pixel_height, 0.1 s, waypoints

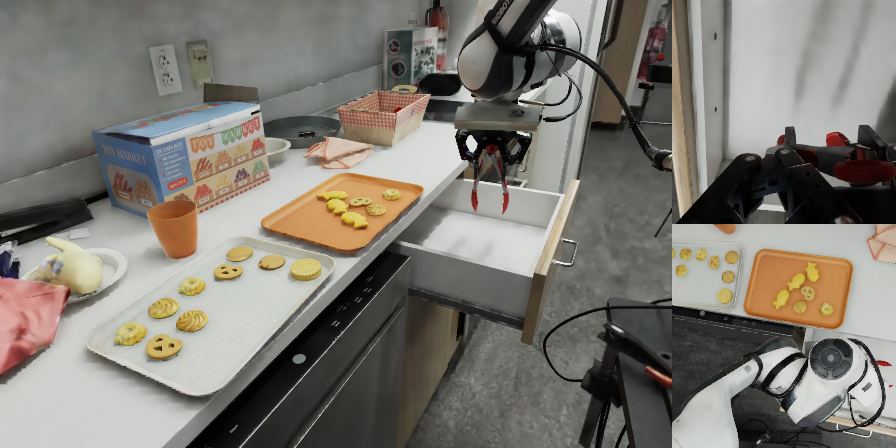R 298 339 853, 9 98 18, -92 2 39, 49. Camera 577, -2 46 89, 100 5 0

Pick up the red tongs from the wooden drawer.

R486210163500494503501
